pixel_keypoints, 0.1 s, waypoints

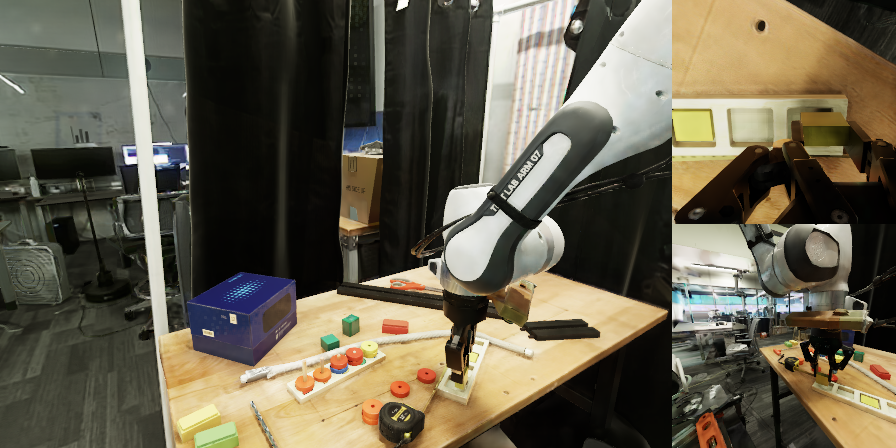R 231 272 663, 4 97 24, -54 22 -81, 32. Camera 482, -2 -97 -25

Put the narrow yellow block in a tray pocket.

R625629514622710496619719536
